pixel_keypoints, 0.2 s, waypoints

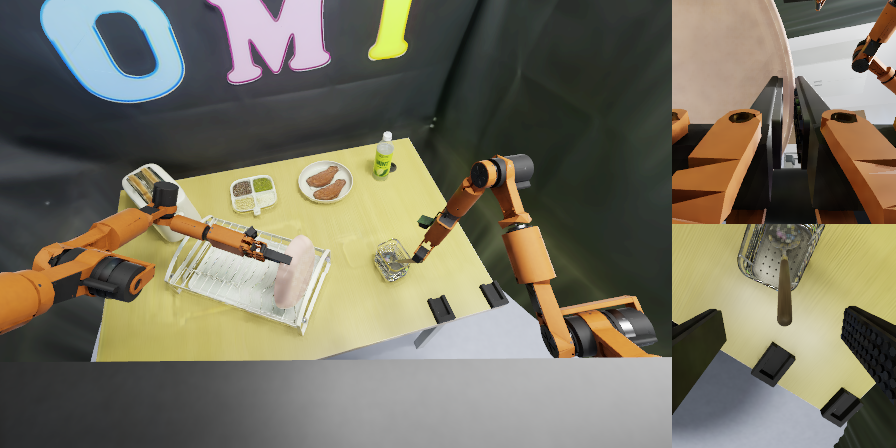R 236 71 868, -11 50 86, 62 -65 45, 72. L -126 90 799, 95 32 1, 13 -37 -92, 6. Base. Camera 954, 1 -57 -82

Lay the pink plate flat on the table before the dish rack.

R604504493 L407529492452551496452554487 B500500500
